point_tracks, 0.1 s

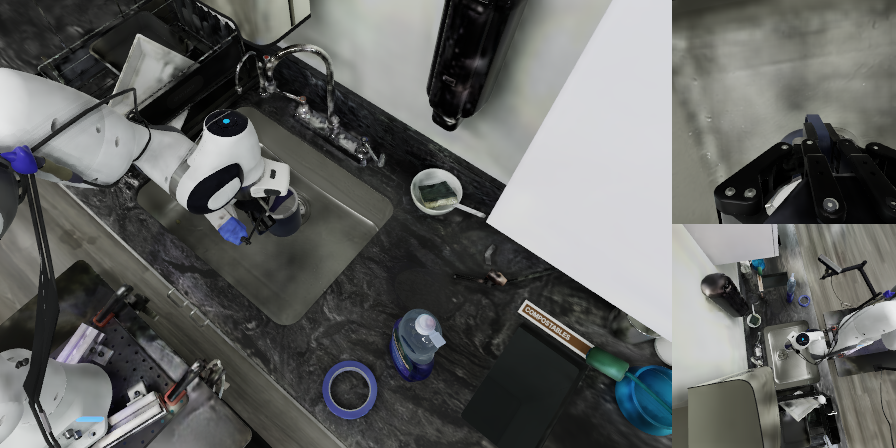R -178 -1 1057, 0 49 87, -65 -66 37, 14. Camera 955, -2 -47 -88
0: (249.6, 195.2, 0.952)
1: (262.8, 228.5, 1.051)
2: (253.9, 218.6, 1.064)

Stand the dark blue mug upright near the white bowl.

0: (265.7, 193.7, 0.918)
1: (275.7, 226.2, 1.019)
2: (270.3, 220.2, 1.026)
